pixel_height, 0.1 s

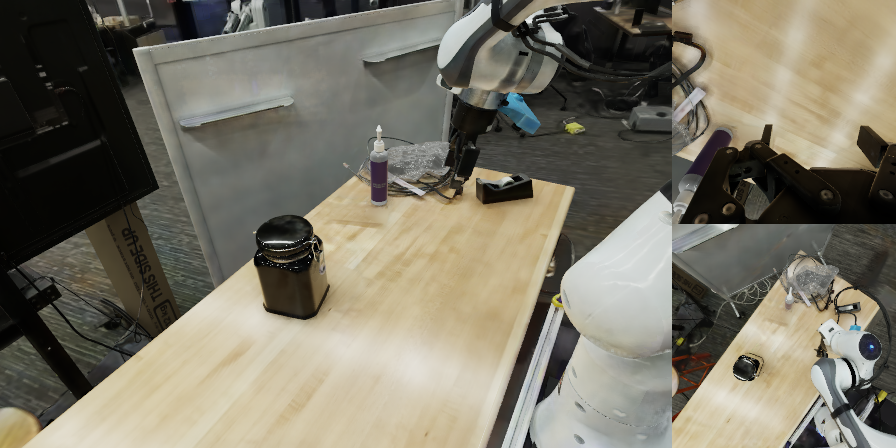R 219 416 736, -19 98 7, -12 5 -99, 83. Camera 599, -4 58 81, 100 6 0

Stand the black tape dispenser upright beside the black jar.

R472166165497483489499
